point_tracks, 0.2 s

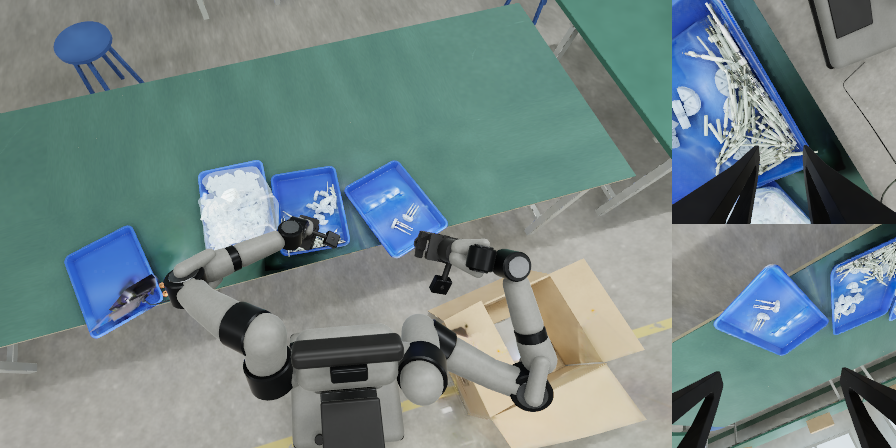R 256 57 1015, -19 -7 98, -96 -19 -20, 89. L -93 58 1247, 3 39 92, -31 88 -36, 33. Camera 1284, -1 -39 -92
0: (454.1, 251.8, 0.897)
1: (450.6, 249.1, 1.025)
2: (413.2, 241.8, 1.004)
10: (303.6, 228.0, 1.137)
11: (304.8, 249.2, 1.238)
12: (310.2, 234.5, 1.257)

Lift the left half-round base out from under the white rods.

0: (456.2, 251.7, 0.899)
1: (450.7, 250.5, 1.028)
2: (414.4, 241.1, 1.004)
10: (308.9, 224.5, 1.155)
11: (309.4, 244.2, 1.258)
12: (314.4, 233.2, 1.273)
